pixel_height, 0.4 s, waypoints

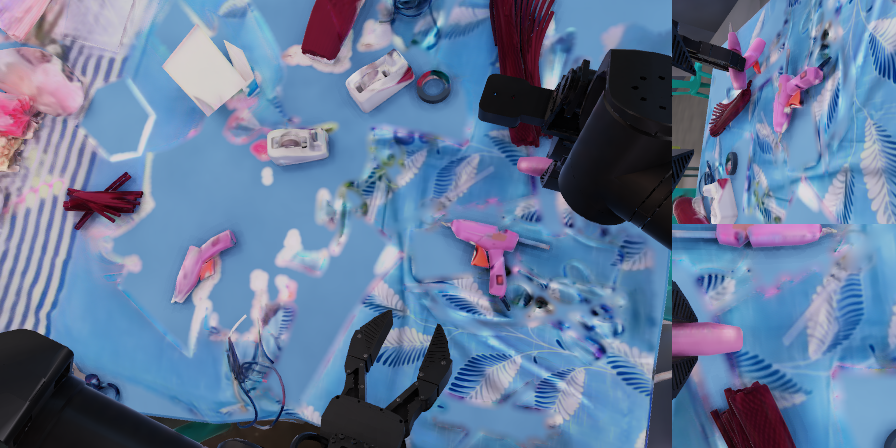R 129 781 267, -8 100 3, 33 0 94, 25. L -68 640 34, 31 55 78, -95 11 30, 55. Camera 852, -24 94 25, 97 24 0

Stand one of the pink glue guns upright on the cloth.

R554170059500501500489 L412329212500499500501
